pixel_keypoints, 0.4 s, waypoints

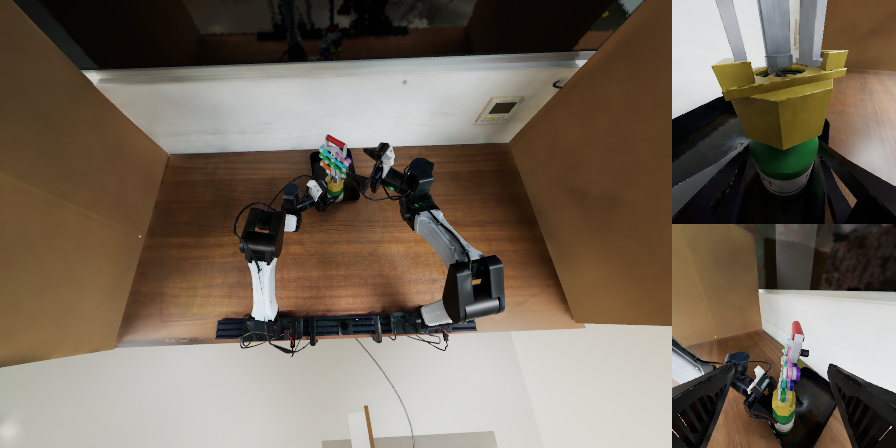R 68 -181 706, -82 -52 25, 57 -77 29, 96. L -17 -132 954, 83 -42 35, 53 79 -31, 66. Camera 910, -1 -37 -93

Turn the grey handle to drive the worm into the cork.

R542410530502393525515376532 L470469500499457507493445494
